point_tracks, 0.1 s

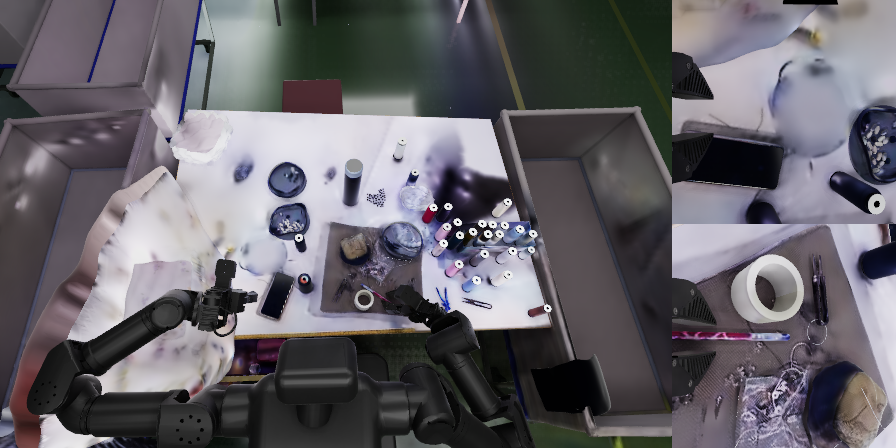R 182 266 1237, -48 2 88, 56 -76 32, 24. L -284 222 1107, 3 10 99, 99 14 -5, 31. Camera 1487, 1 -39 -92
0: (410.5, 305.9, 1.132)
1: (384.6, 304.9, 1.230)
2: (391.1, 294.5, 1.245)
10: (233.3, 298.9, 0.988)
11: (253.7, 295.8, 1.106)
12: (237.7, 293.3, 1.108)

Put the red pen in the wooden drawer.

0: (410.4, 306.0, 1.132)
1: (384.8, 304.5, 1.231)
2: (390.7, 294.9, 1.244)
10: (233.4, 298.9, 0.988)
11: (253.8, 295.7, 1.106)
12: (237.8, 293.3, 1.108)
